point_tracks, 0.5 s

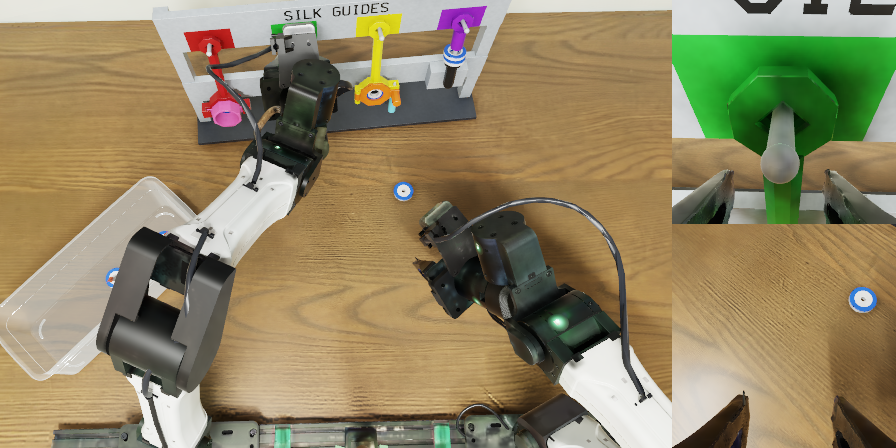R 134 46 779, -42 -22 88, 75 -62 20, 39. L -59 -242 832, -12 -77 63, 99 -12 4, 39. Camera 904, 0 -32 -95
0: (489.9, 284.4, 0.674)
1: (416.9, 270.5, 0.773)
2: (447.5, 243.4, 0.785)
10: (302.7, 113.0, 0.757)
11: (315.9, 58.7, 0.833)
12: (276.1, 63.0, 0.831)

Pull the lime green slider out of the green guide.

0: (489.9, 284.5, 0.674)
1: (416.7, 270.7, 0.773)
2: (447.7, 243.2, 0.785)
10: (305.1, 118.8, 0.744)
11: (305.2, 64.6, 0.820)
12: (291.6, 66.1, 0.820)
